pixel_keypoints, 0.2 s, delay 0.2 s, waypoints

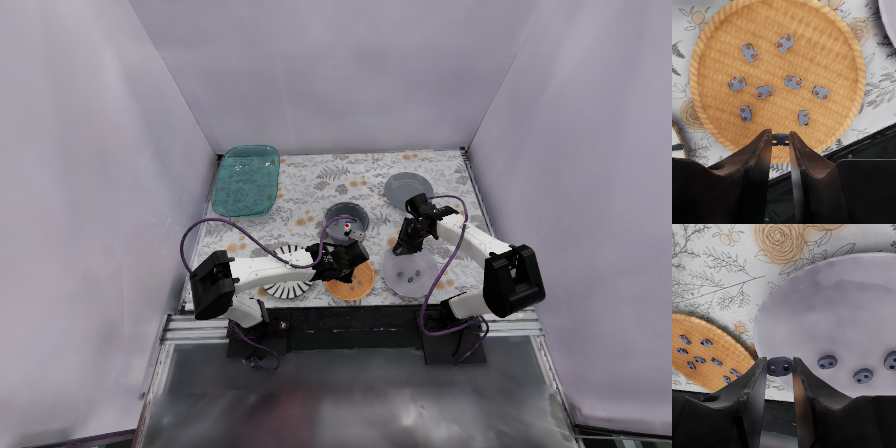R 215 87 954, -24 31 92, 90 44 9, 20. L 33 155 896, 28 5 96, 90 32 -28, 15. Camera 941, -2 -51 -86

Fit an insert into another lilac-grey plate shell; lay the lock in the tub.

R580507496554527478558533476 L496572483518556470513551467
